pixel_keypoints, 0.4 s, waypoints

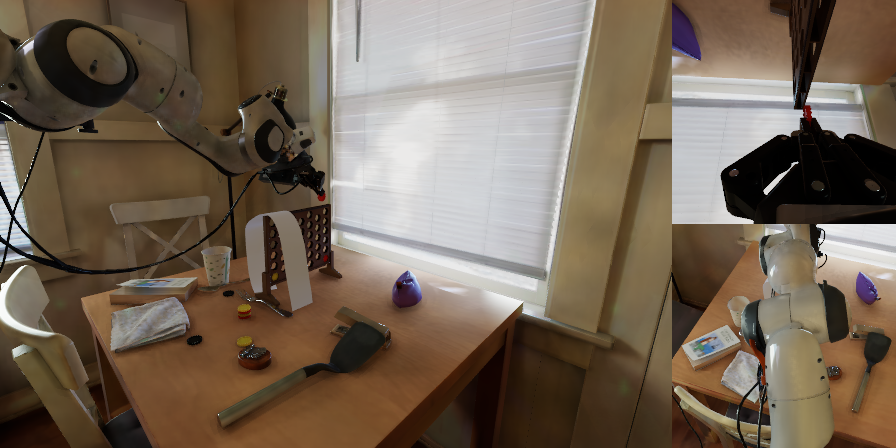R -50 -101 1038, 47 58 67, -75 -14 65, 6. Camera 429, 0 -97 -23

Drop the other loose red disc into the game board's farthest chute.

R467412498489451503485451497
